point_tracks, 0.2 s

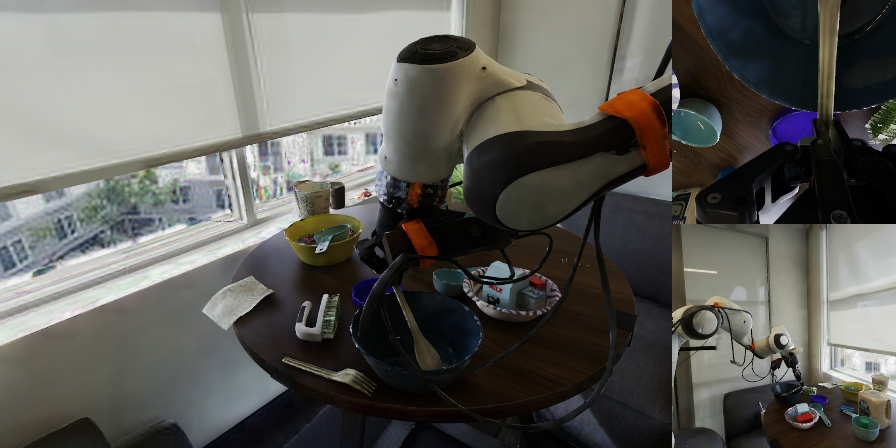R 89 81 613, -2 72 70, -96 17 -20, 8. Camera 412, -8 -92 -38
0: (404.5, 220.3, 0.530)
1: (402.3, 275.1, 0.616)
2: (385.4, 278.7, 0.611)

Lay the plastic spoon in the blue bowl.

0: (401.1, 225.0, 0.535)
1: (403.0, 277.4, 0.623)
2: (377.7, 282.7, 0.615)
